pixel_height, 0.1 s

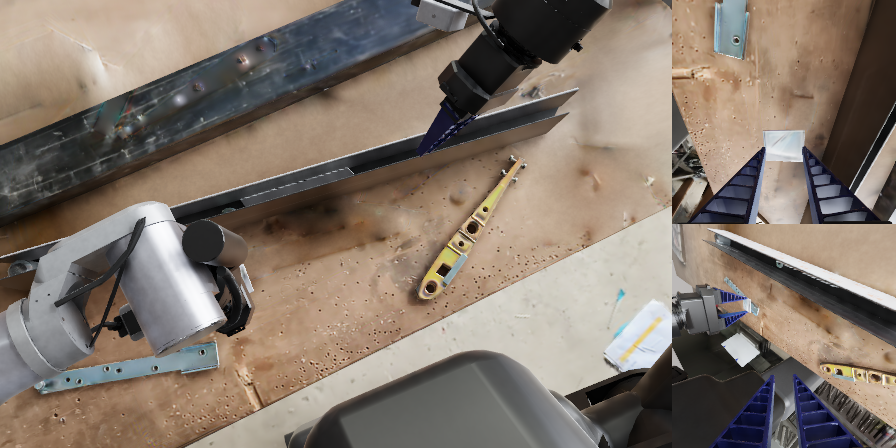R 106 656 216, -56 71 -43, 57 71 43, 21. L -133 781 68, 2 100 5, -43 -3 90, 38. Camera 891, 0 98 18, 100 0 0

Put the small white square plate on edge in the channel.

R427146235500500500499 L253259114518523496494
